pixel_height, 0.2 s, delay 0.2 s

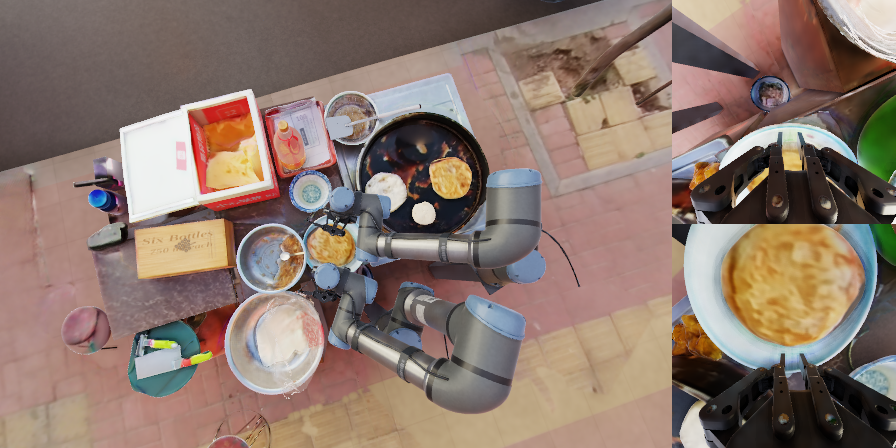R 4 1207 214, -2 100 -4, -95 0 32, 24. L -34 1208 3, 1 100 4, -98 0 18, 24. Camera 1250, -1 99 16, 100 1 0

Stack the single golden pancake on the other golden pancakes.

R340218080500500500500 L330271080500500500500
